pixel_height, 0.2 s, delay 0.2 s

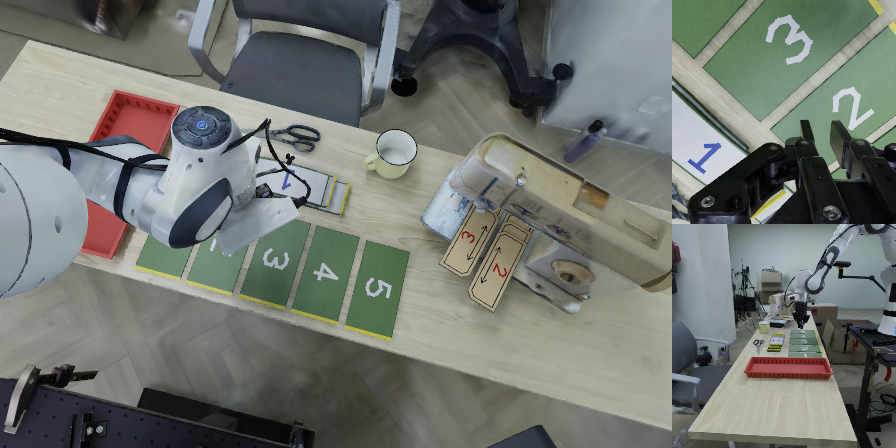R -132 779 277, 0 100 0, -85 0 -53, 22. Camera 910, 6 94 33, 100 -6 0

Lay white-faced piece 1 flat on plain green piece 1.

R241190150499531499501
